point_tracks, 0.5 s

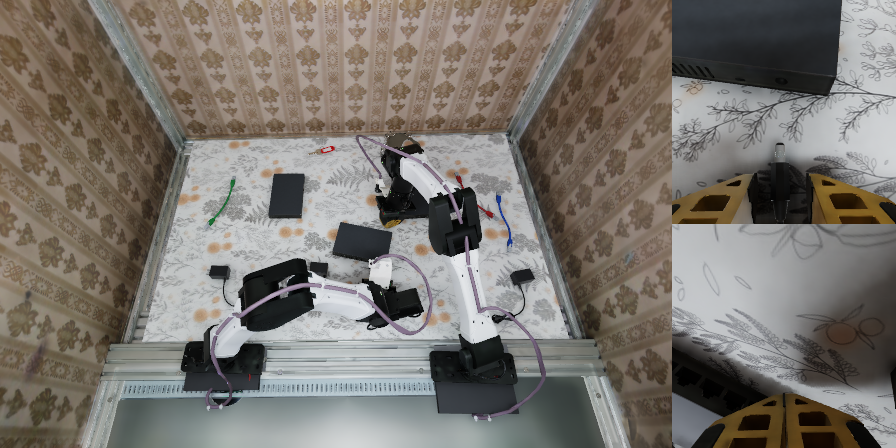R 154 2 1097, -16 71 68, 95 -8 31, 0. L 110 162 1014, 7 -25 97, 100 5 -6, 26. Camera 975, -3 -50 -86
0: (399.3, 193.5, 1.014)
1: (384.9, 224.8, 1.094)
2: (391.0, 224.3, 1.100)
10: (377.9, 302.8, 0.898)
11: (384.5, 283.4, 1.013)
12: (367.7, 282.4, 1.016)

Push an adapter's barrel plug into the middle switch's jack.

0: (399.3, 193.6, 1.015)
1: (384.9, 224.9, 1.094)
2: (391.0, 224.4, 1.100)
10: (377.9, 302.9, 0.898)
11: (379.9, 283.3, 1.014)
12: (372.5, 282.8, 1.015)
